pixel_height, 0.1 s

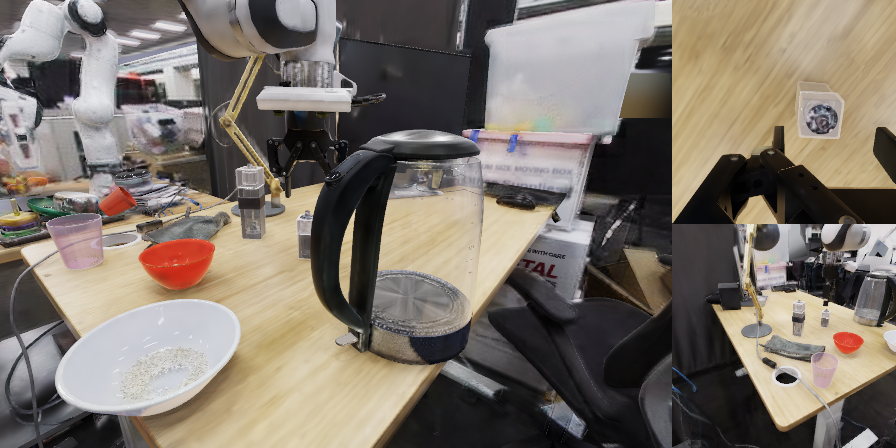R -49 145 587, -1 100 0, -100 -1 7, 68. Camera 268, 1 32 95, 100 -2 0

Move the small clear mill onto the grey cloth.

R308197118500500500499
